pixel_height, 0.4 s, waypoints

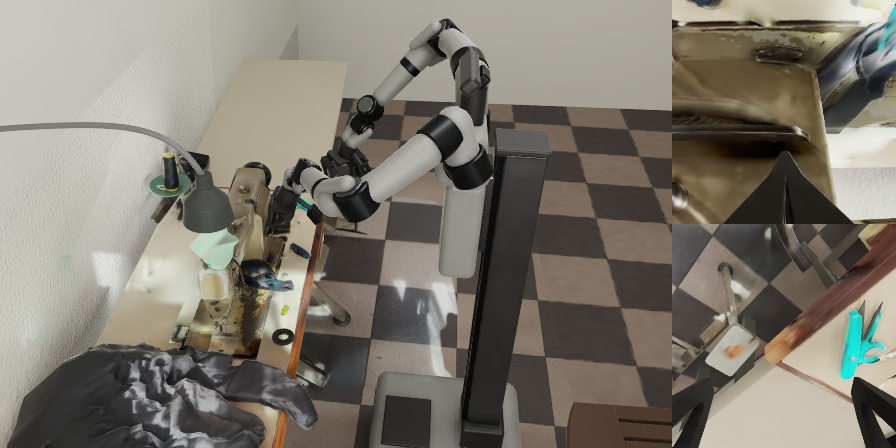R 12 1138 1919, -22 97 14, -79 -9 -60, 89. L -175 1112 1624, -46 89 4, -9 0 -100, 0. Camera 1237, 0 56 83, 100 0 0

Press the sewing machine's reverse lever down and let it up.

R340177099500501499500 L272230103500501500500
